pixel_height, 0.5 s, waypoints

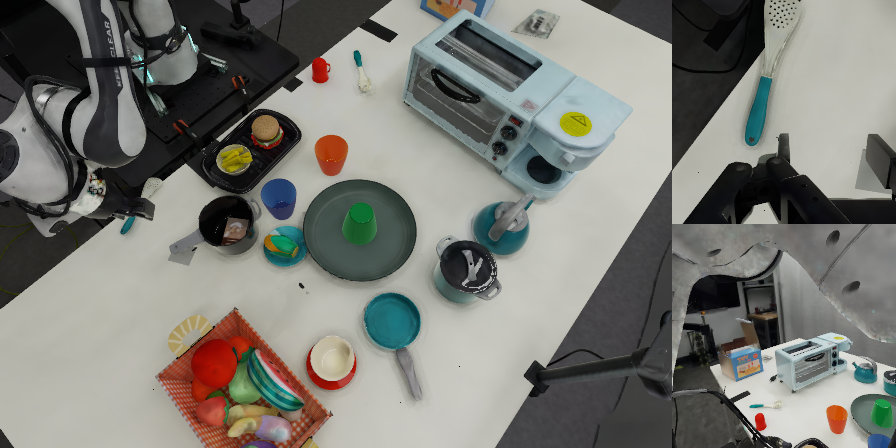R -412 794 425, 9 96 26, 99 -7 -7, 60. Camera 880, 1 89 45, 100 -1 0

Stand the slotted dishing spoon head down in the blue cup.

R119213055511527506501
